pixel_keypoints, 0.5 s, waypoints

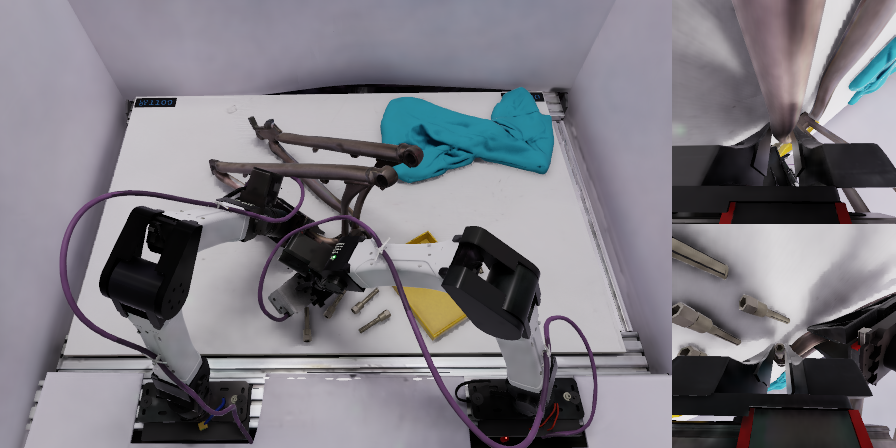R -10 87 1014, -18 12 98, -62 -78 -2, 17. L -50 27 1057, 46 11 88, 50 -85 -15, 30. Camera 953, -2 -51 -86

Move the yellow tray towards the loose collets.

R504559499497568499491558499 L447511499479514502475525497
